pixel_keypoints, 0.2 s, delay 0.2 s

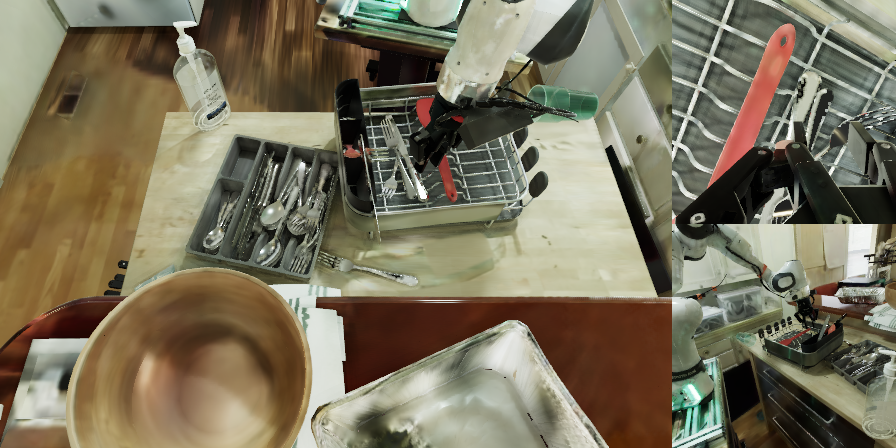R 178 -118 833, -15 58 80, -84 36 -41, 34. Camera 818, -1 -47 -88

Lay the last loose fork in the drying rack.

R621376418601434435584456426
